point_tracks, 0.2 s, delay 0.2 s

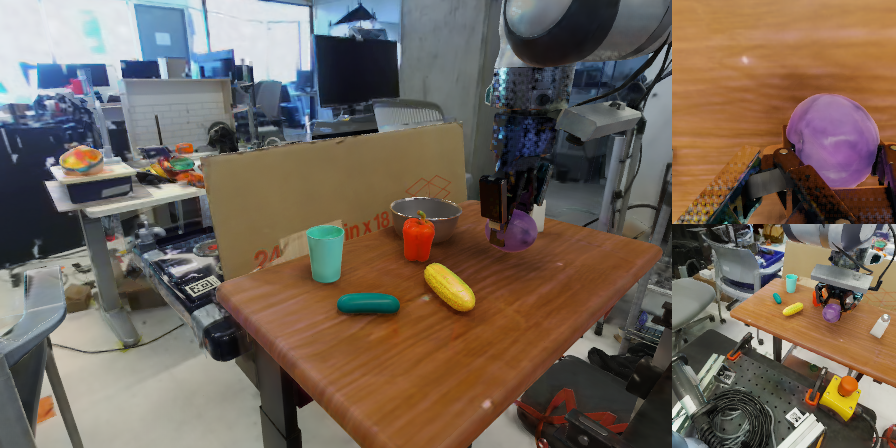R 243 14 545, 2 93 36, -77 24 -58, 49. Camera 253, -1 -94 -35
0: (521.2, 148.2, 0.502)
1: (520.8, 227.7, 0.565)
2: (495.4, 240.4, 0.524)

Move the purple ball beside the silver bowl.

0: (507.6, 159.3, 0.511)
1: (501.4, 240.5, 0.561)
2: (490.3, 245.6, 0.544)
